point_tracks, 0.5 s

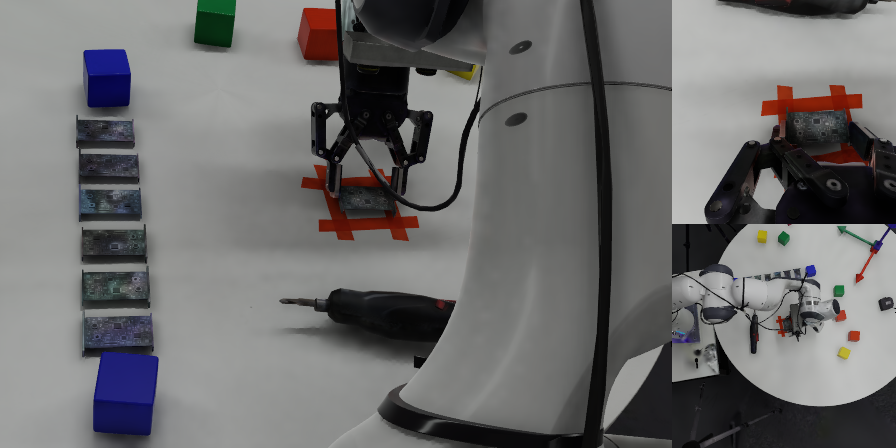R 33 -34 1017, -8 99 14, -97 -4 -25, 64. Camera 701, 20 -68 -71
0: (374.4, 86.9, 1.000)
1: (400.6, 195.6, 1.027)
2: (329.7, 192.0, 1.006)

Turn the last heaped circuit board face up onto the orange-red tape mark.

0: (374.0, 78.1, 0.993)
1: (385.8, 187.0, 1.012)
2: (347.8, 185.4, 1.002)
